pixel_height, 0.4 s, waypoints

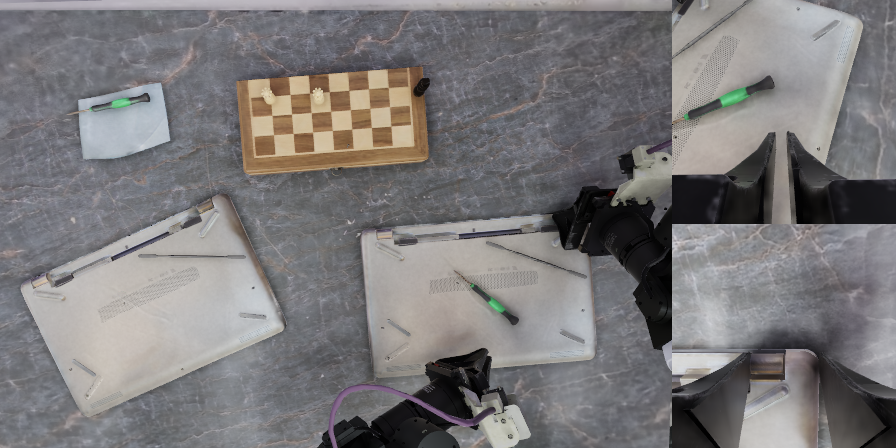R 370 715 -8, -10 83 55, 100 9 5, 52. L 214 662 -215, 85 34 40, 43 0 -90, 8. Camera 739, 0 100 -3, 100 0 0

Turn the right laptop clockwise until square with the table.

R581219024502508500459 L484359077500500500499
